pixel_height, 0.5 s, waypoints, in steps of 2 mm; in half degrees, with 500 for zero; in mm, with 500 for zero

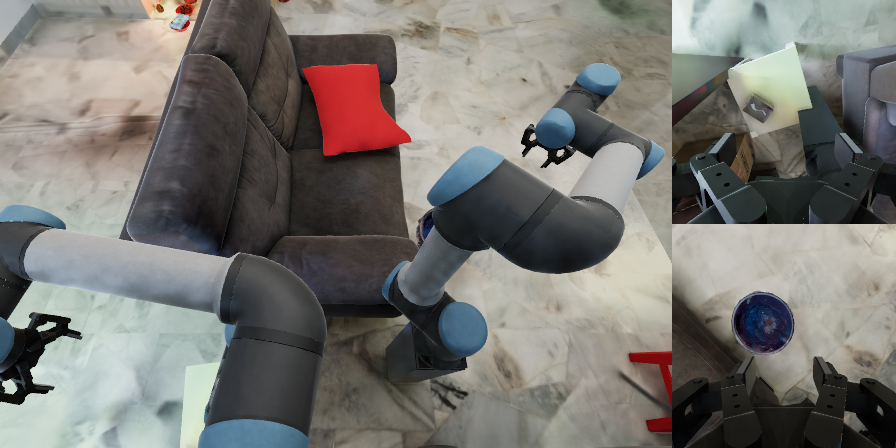R 588 742 634, 9 99 9, 71 0 -71, 50. L -528 671 71, 16 99 -3, 19 0 98, 84. Camera 1612, 0 87 48, 100 0 0

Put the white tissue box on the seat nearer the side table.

R536158435500500500501 L066367467500497499499
